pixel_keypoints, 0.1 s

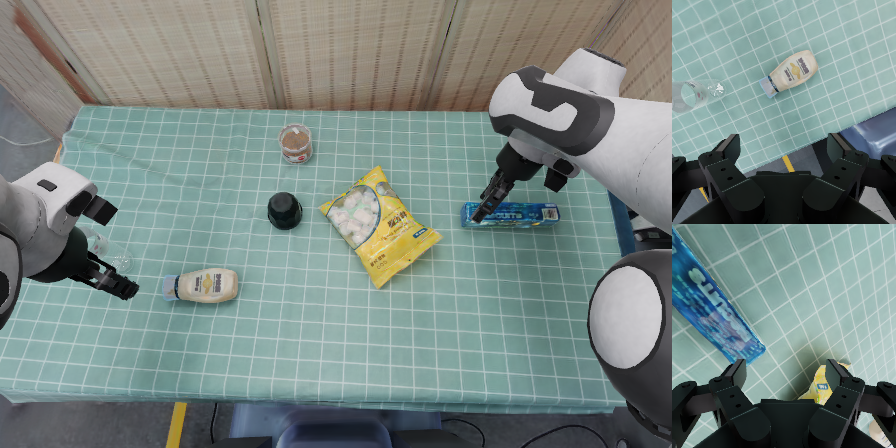R 302 -35 813, -29 65 71, -48 54 -69, 78. L -337 77 577, 1 38 92, 89 42 -19, 85. Camera 858, -1 -38 -92

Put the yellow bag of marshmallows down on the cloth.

R663407532629461518613478503 L218539500302603499245554501
